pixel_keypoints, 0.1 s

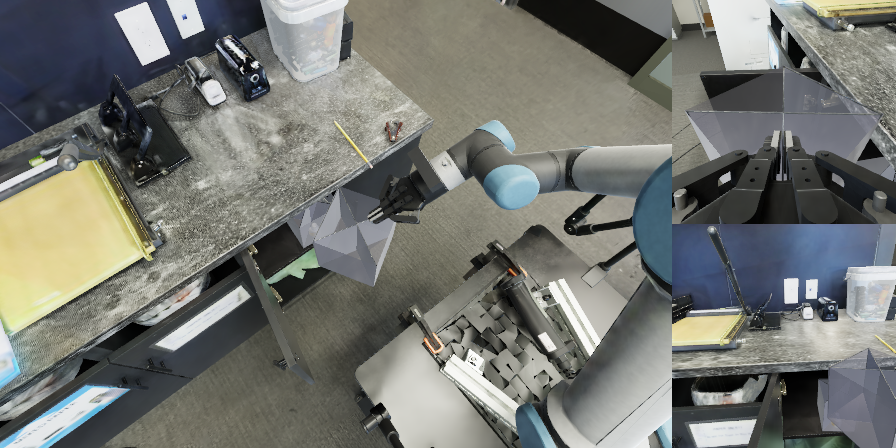R 91 -18 793, -79 52 32, -38 -83 41, 3. Camera 1147, 0 -45 -89

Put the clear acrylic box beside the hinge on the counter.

R608436380553484392551474390
